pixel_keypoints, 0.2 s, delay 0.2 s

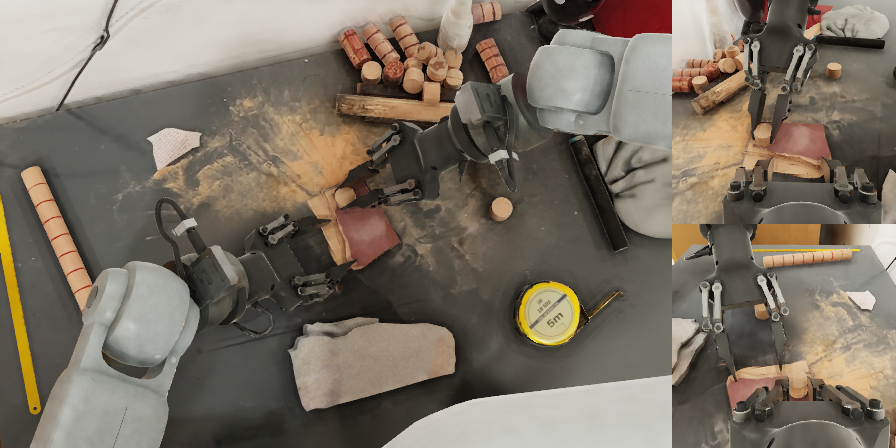R 11 -31 1094, -73 37 58, -29 -93 22, 22. L 1 22 1088, 65 -25 72, 53 82 -20, 55. Camera 1076, 0 -23 -97

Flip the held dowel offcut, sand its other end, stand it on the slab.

R596411478515490480507453478 L423572484515571485478485487
